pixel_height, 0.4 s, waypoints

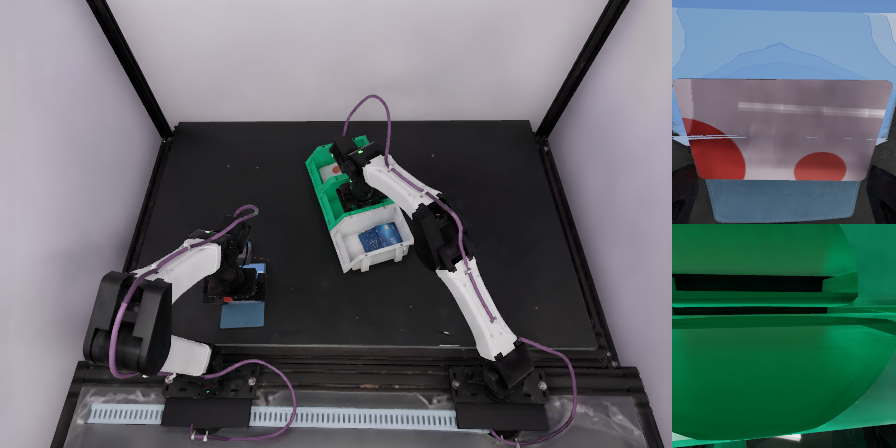R 52 945 634, 6 97 25, 94 -14 31, 71. L -246 939 361, 0 100 -3, 100 0 4, 86. Camera 970, -2 86 51, 100 2 0

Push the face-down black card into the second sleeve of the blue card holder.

R363202024499501501501 L240293046499500501501
